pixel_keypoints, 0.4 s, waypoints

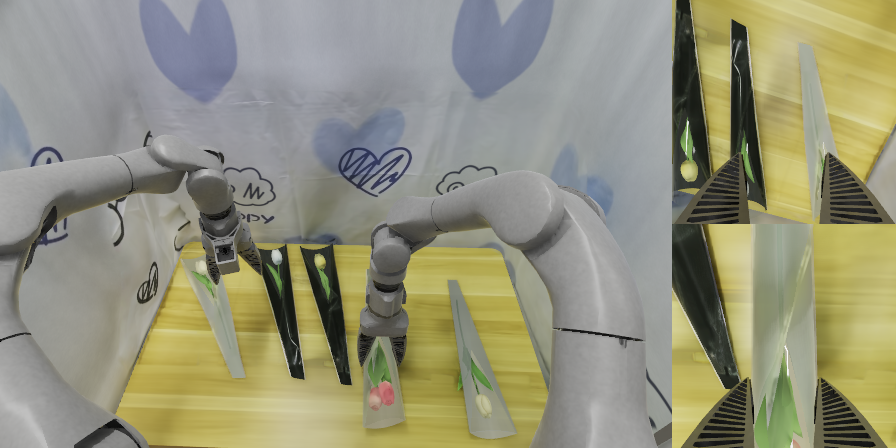R 104 319 935, 1 84 55, 100 1 -2, 76. L -237 122 963, -3 62 78, -96 19 -18, 94. Camera 937, -1 -72 -70

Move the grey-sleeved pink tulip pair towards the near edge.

R546655512525706511561707511 L394532500377584499427568501
